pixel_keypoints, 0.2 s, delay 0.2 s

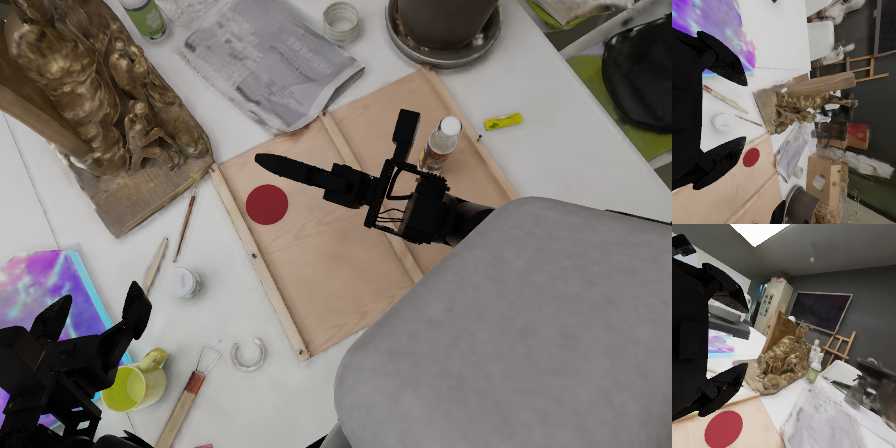R -111 -100 667, -92 -32 20, 23 -4 97, 92. L -346 92 646, -15 -63 76, 98 -20 3, 92. Camera 898, 0 -26 -97

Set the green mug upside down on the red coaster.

R492459542410422571441441551
